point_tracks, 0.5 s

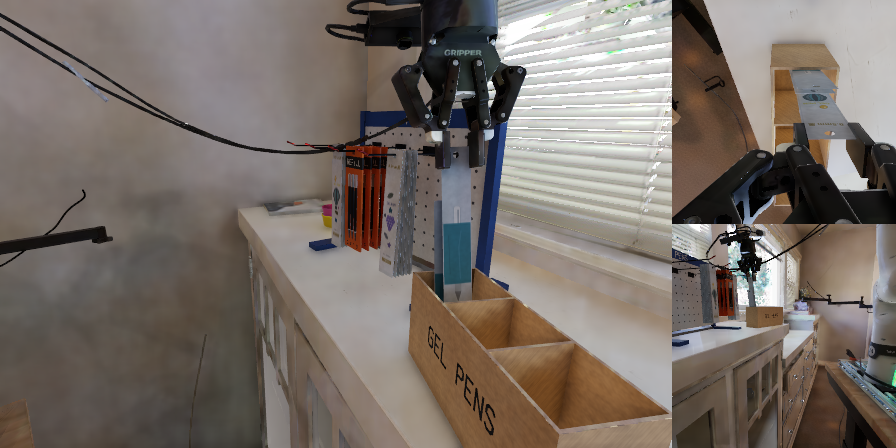R 129 -71 382, 4 99 10, 99 -6 14, 33. Camera 272, 0 -96 -27
0: (458.6, 36.8, 0.370)
1: (435.5, 157.3, 0.378)
2: (483.0, 155.8, 0.386)

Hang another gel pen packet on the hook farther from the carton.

0: (457.4, 35.1, 0.372)
1: (439.5, 154.6, 0.380)
2: (474.6, 154.1, 0.386)
